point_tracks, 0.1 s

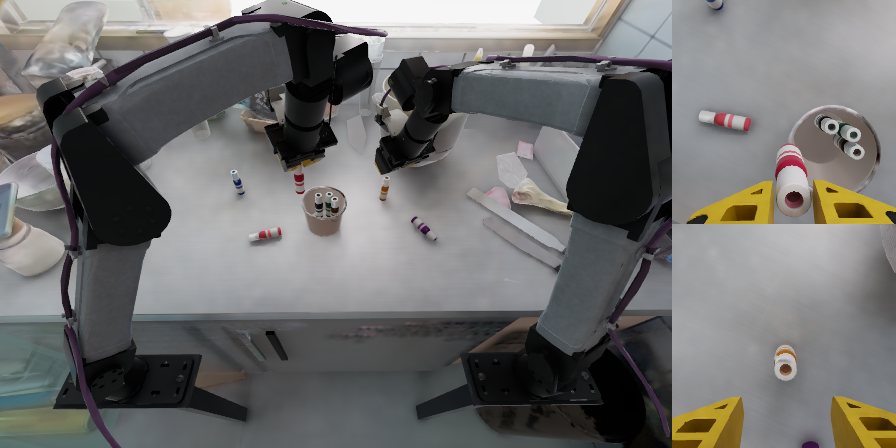R 132 -135 647, -17 30 94, 90 -34 27, 40. L -72 -116 524, -20 31 93, 88 -36 31, 15. Camera 546, 1 -62 -79
0: (415.8, 134.4, 0.534)
1: (381.9, 169.3, 0.639)
2: (403.9, 161.9, 0.655)
10: (303.6, 120.4, 0.413)
11: (306.4, 159.6, 0.530)
12: (289.2, 165.0, 0.519)

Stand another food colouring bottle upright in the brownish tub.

10: (317.8, 123.6, 0.422)
11: (319.0, 162.6, 0.538)
12: (308.9, 164.5, 0.534)
